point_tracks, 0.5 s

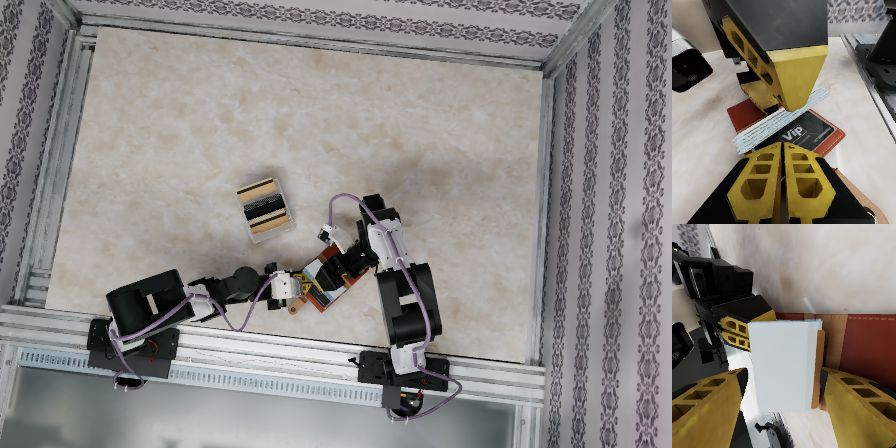R -17 121 1410, -67 49 56, 48 -30 82, 69. L -66 133 1421, 91 -6 42, 12 99 -12, 0. Camera 1451, 0 -18 -98
0: (365.6, 253.3, 1.342)
1: (318.3, 285.6, 1.373)
2: (338.0, 270.9, 1.447)
10: (255.6, 288.4, 1.371)
11: (307.2, 287.4, 1.420)
12: (306.1, 278.6, 1.423)

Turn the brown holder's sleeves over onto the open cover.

0: (371.1, 250.9, 1.325)
1: (322.5, 284.5, 1.353)
2: (343.9, 268.7, 1.433)
10: (256.0, 287.4, 1.366)
11: (308.5, 284.8, 1.410)
12: (307.3, 275.9, 1.412)
